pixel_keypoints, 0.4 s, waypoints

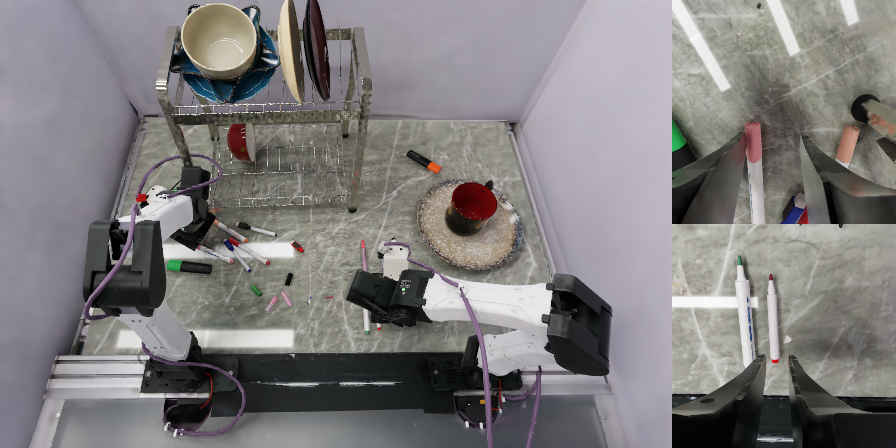R 105 186 927, -3 1 100, 100 -2 3, 21. L -356 30 1048, -46 20 86, 41 -82 41, 45. Camera 956, 2 -50 -87

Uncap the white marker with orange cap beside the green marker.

R556643500537625500558624500 L368513507365514505351545502
